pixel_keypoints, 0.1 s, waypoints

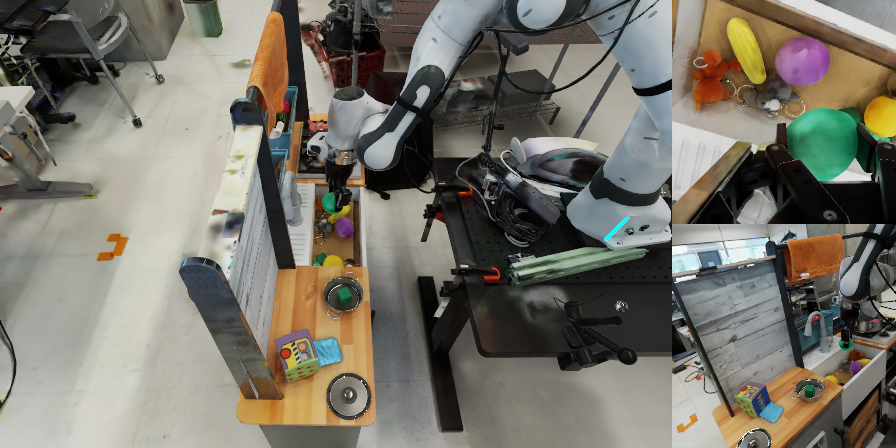R -2 -64 1133, -9 68 73, 33 71 -62, 54. Camera 895, 1 -64 -77

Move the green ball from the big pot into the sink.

R501443510494482499499494522
